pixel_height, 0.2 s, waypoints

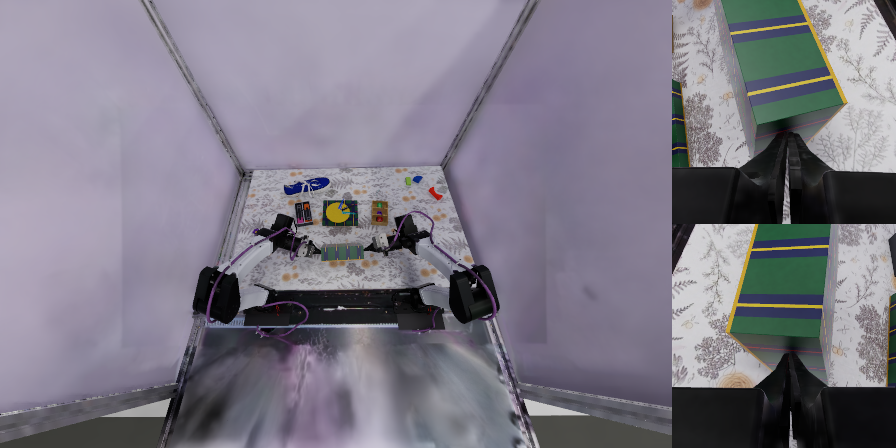R 105 834 363, -94 34 -8, -20 -33 92, 0. L -87 833 356, 89 43 -12, -28 33 -90, 0. Camera 958, -2 86 50, 100 2 0

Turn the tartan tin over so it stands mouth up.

R365248148472508501500 L319250151473494499500
